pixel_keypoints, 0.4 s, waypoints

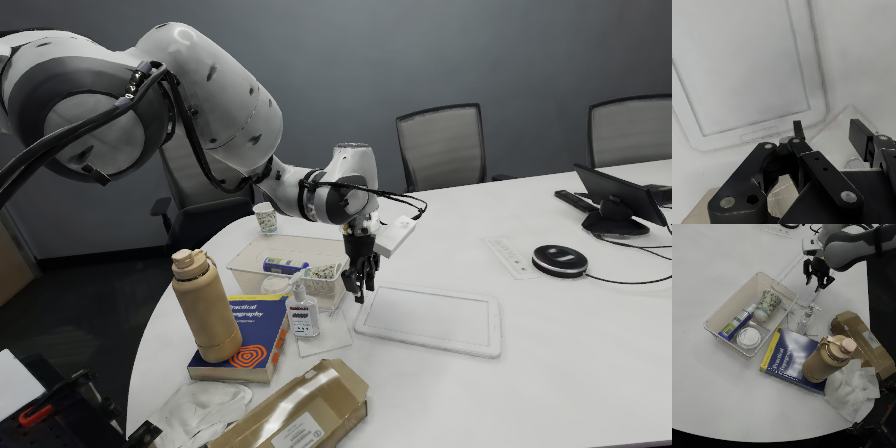R 67 160 824, 11 90 42, -54 41 -74, 47. Camera 634, -10 -88 -46

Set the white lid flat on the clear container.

R546589503552636514545668501
